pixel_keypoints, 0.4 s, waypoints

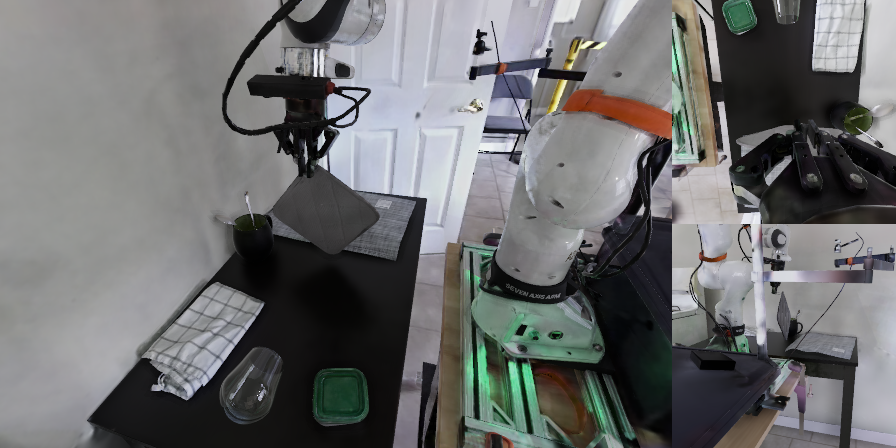R -60 -108 657, -2 91 42, -94 -16 29, 16. Camera 572, -3 -83 -56

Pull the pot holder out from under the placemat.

R444428400452523411442521405
